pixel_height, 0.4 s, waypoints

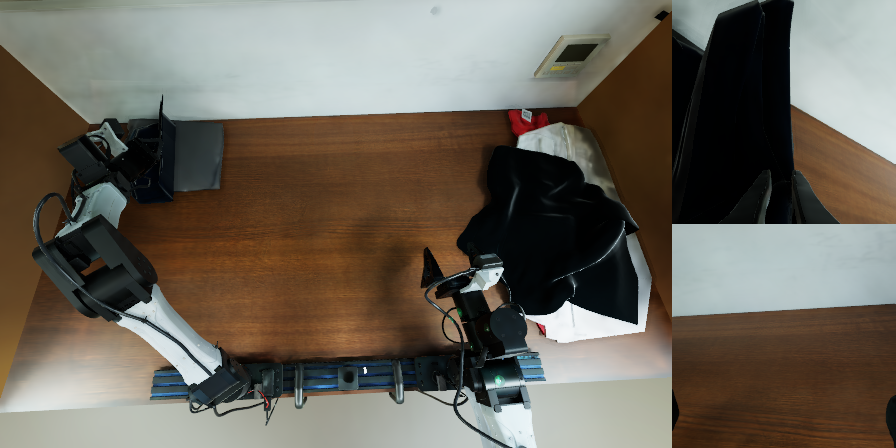R 236 610 180, -19 10 98, 97 14 18, 98. L -466 651 481, 21 41 89, 76 -64 12, 10. Camera 795, 0 93 37, 100 0 0

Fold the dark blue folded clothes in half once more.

L133147144507498454490
